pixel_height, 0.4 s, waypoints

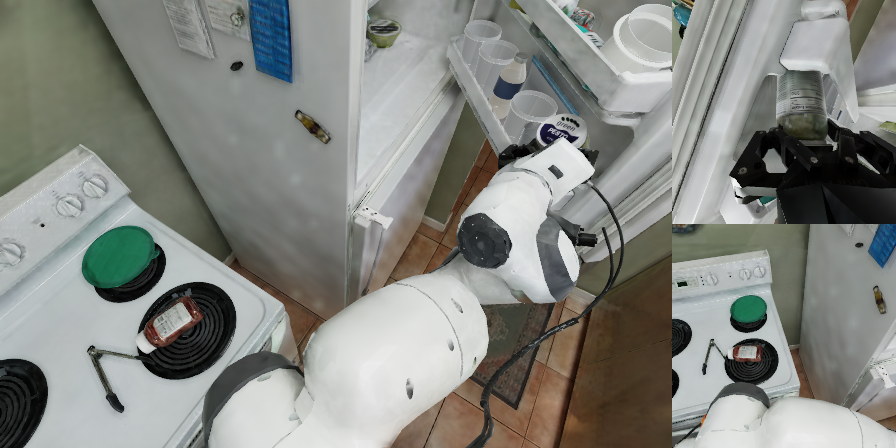R 406 445 461, 65 22 73, -74 40 54, 72. Camera 878, 0 84 55, 100 0 0

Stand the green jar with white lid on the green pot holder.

R550134458502492483460
